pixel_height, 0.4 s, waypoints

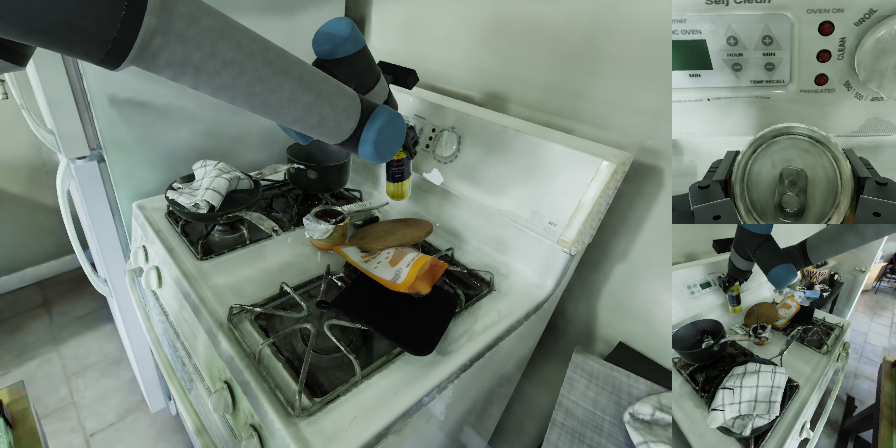R 153 301 779, 52 75 40, 61 0 -79, 53. Camera 497, 3 54 84, 100 -6 0

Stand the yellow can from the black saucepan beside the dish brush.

R400162161500500500460
